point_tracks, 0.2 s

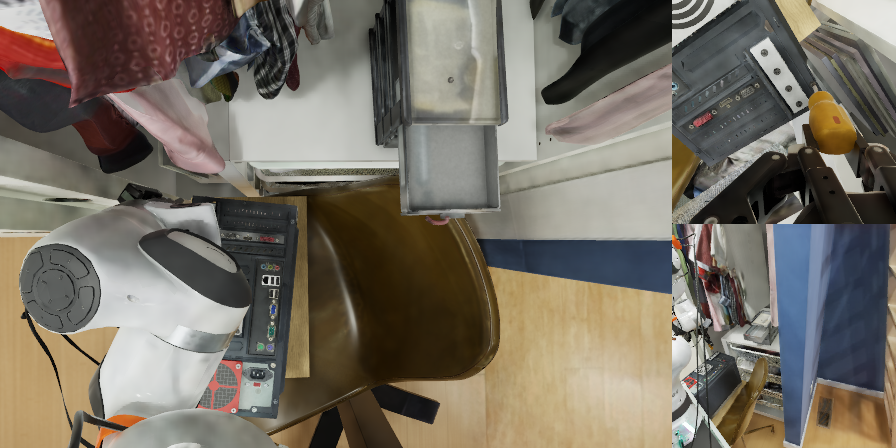R -216 -17 715, -1 -19 98, -79 -60 -13, 26. Camera 731, 8 -2 -100
0: (156.5, 229.3, 0.597)
1: (198.2, 222.2, 0.718)
2: (171.3, 202.6, 0.712)

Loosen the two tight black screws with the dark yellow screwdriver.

0: (158.3, 227.6, 0.600)
1: (191.9, 215.3, 0.719)
2: (180.4, 206.8, 0.717)
